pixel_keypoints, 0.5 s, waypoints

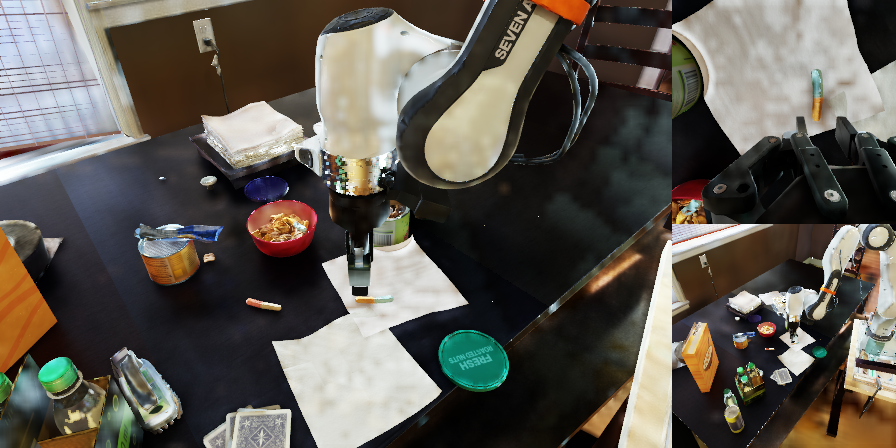R 35 78 626, 5 79 61, -6 61 -79, 32. Camera 493, -4 -79 -61

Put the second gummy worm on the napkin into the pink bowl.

R539510537539589529539625536
